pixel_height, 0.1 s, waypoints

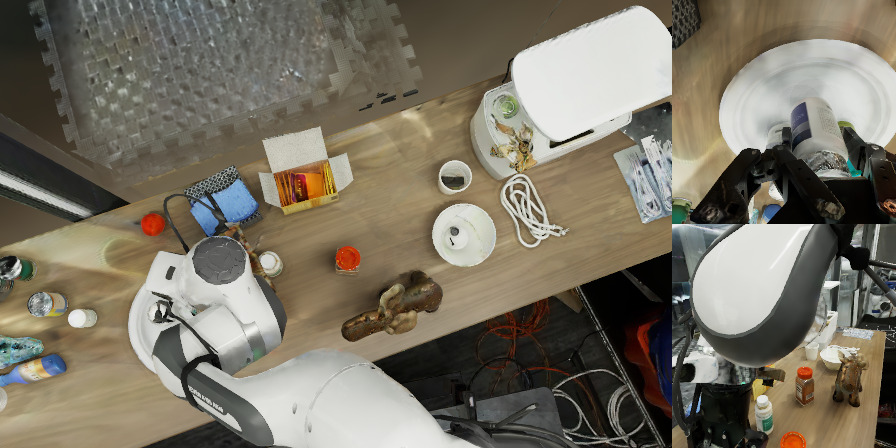R -251 1068 9, -30 94 -18, 49 -1 -87, 47. Camera 1138, 0 99 16, 100 0 0

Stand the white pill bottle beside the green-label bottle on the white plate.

R198307050501500500460
